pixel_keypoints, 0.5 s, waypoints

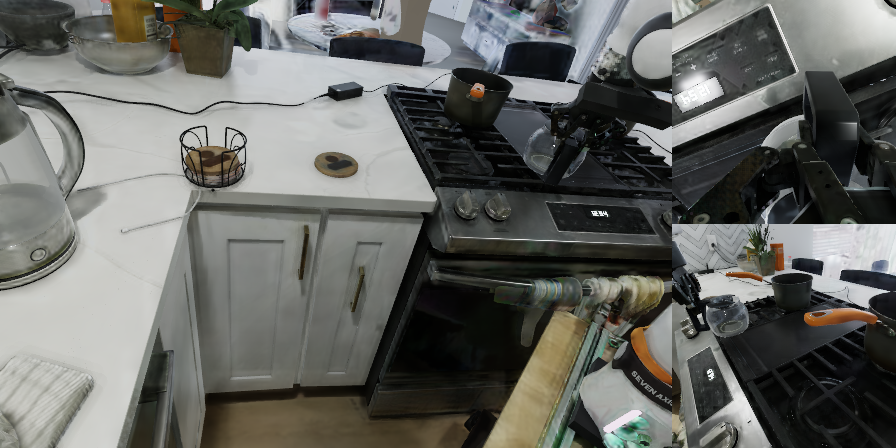R 477 -152 828, -7 64 76, -93 -31 17, 27. Camera 461, 14 -77 -62

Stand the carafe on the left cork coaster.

R687292394662379411652375403
